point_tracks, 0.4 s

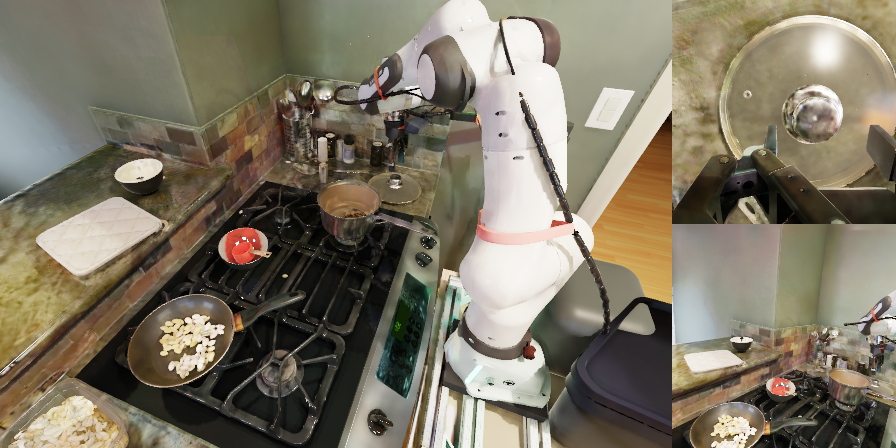R 209 -200 1139, 13 80 58, -55 55 -63, 68. Camera 699, 0 -76 -66
0: (396.0, 132.0, 1.069)
1: (402.3, 160.2, 1.167)
2: (391.1, 171.4, 1.111)

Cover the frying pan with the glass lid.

0: (396.0, 137.8, 1.079)
1: (402.3, 165.4, 1.176)
2: (391.2, 176.6, 1.121)
